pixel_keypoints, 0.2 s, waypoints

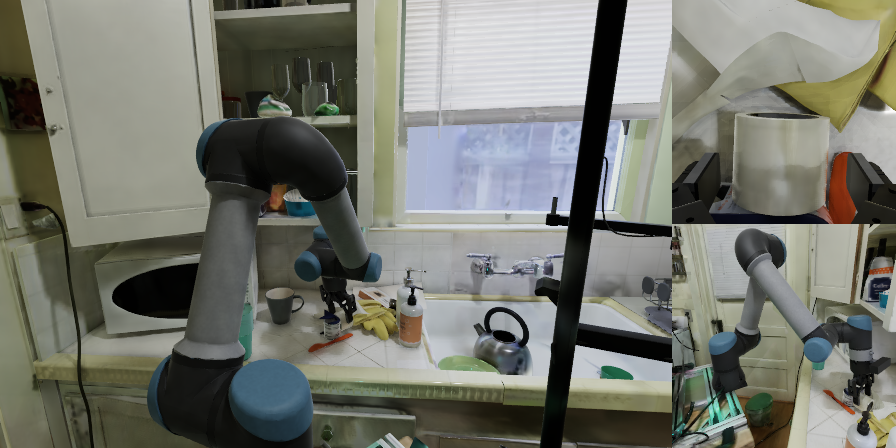R 15 292 1085, 16 93 33, 68 14 -72, 71. Camera 573, -2 -98 -22

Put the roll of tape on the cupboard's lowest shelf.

R501591507495632509517648502
